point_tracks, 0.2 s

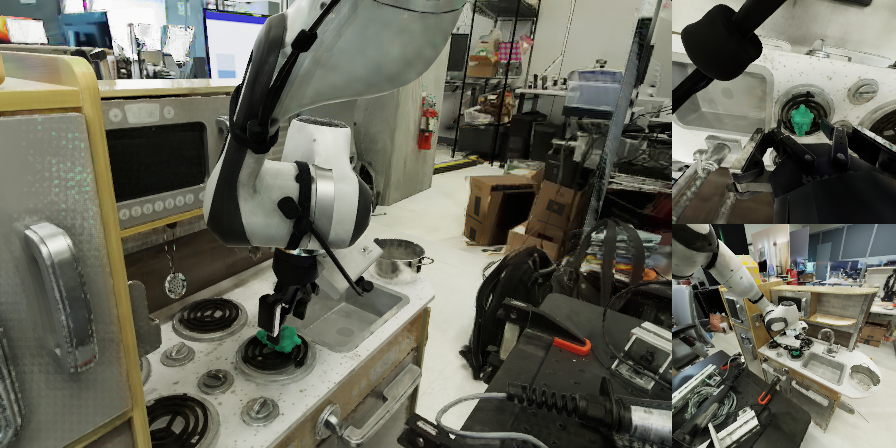R -80 167 702, -18 86 48, -47 35 -81, 66. Camera 533, 4 -93 -36
0: (296.8, 267.4, 0.644)
1: (301.0, 313.8, 0.737)
2: (270.7, 343.1, 0.667)

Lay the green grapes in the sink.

0: (294.3, 273.8, 0.650)
1: (297.1, 319.1, 0.742)
2: (267.2, 348.4, 0.671)
